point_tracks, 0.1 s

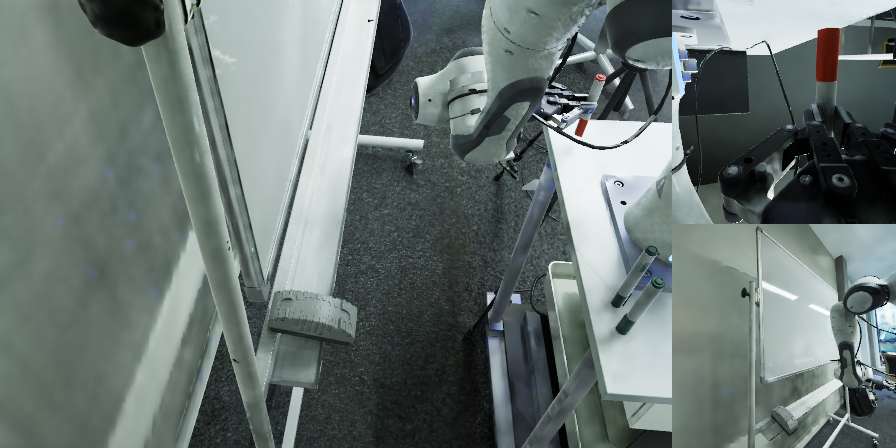R 464 -223 1083, 97 -3 24, -18 -76 63, 17. Camera 846, 0 -65 -76
0: (528.6, 102.8, 1.055)
1: (590.9, 110.3, 1.071)
2: (581.8, 97.6, 1.095)

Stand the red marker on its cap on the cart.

0: (529.1, 103.4, 1.055)
1: (589.4, 107.8, 1.076)
2: (584.6, 101.0, 1.089)
